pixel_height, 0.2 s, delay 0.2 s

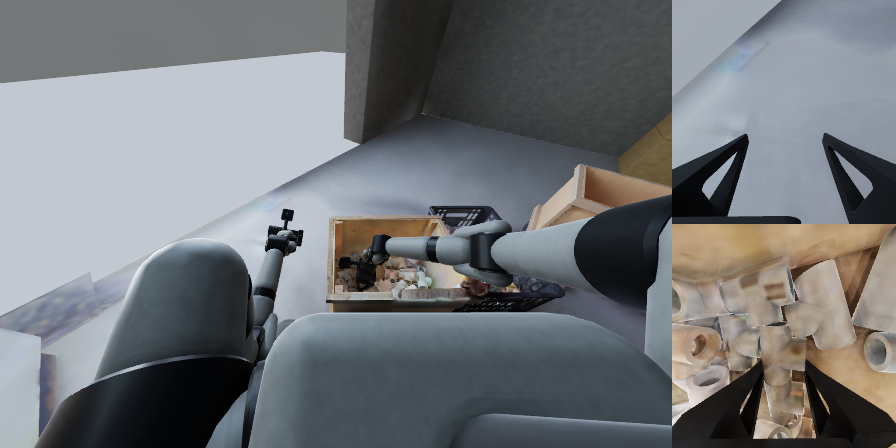R 96 711 344, -20 96 -20, 15 24 96, 47. L -212 618 530, -11 65 75, 98 20 -3, 89. Base. Camera 740, 0 72 69, 100 0 0

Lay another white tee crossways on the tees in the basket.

R361282060499500502489 L288234122 B500500500
